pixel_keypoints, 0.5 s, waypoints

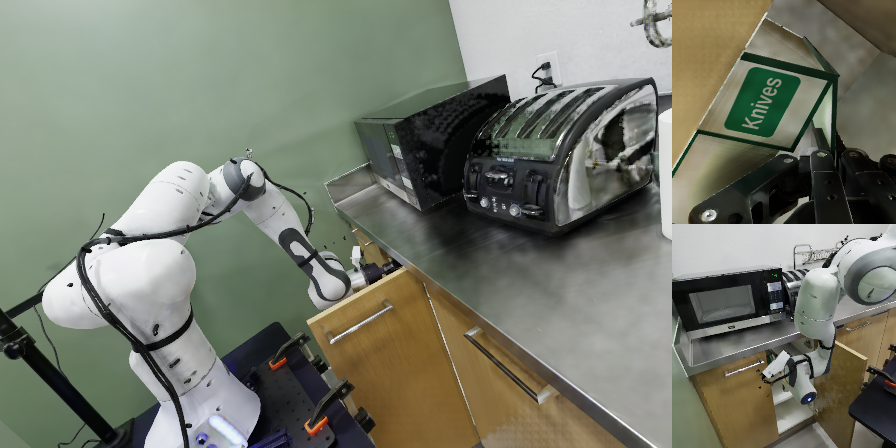R 245 115 1066, 92 -37 9, -1 -26 -97, 5. Camera 658, -38 -86 -34

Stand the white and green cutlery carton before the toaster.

R541572490574550483575549491
